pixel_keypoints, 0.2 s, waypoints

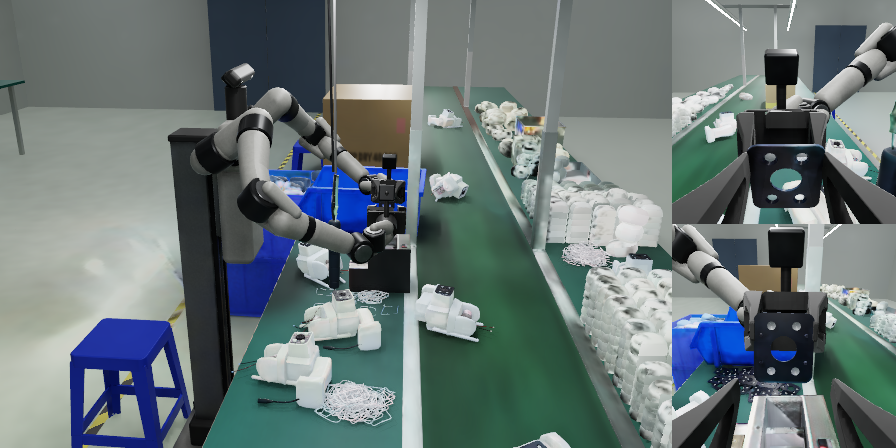R 142 -42 1793, 9 -44 89, 100 3 -9, 58. L 146 -85 1835, -11 16 -98, -99 -5 11, 44. Camera 870, 0 -94 -34

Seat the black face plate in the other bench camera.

R551506501537476501567477500 L553450498543454497562455498
